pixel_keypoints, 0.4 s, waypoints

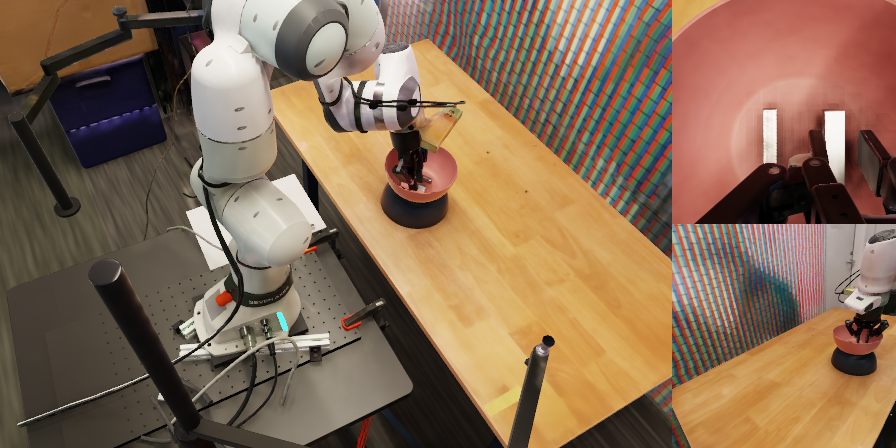R 187 -99 1325, 23 71 66, -51 67 -54, 22. Camera 1079, 0 -62 -79

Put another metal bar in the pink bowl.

R565343466579401466567420464
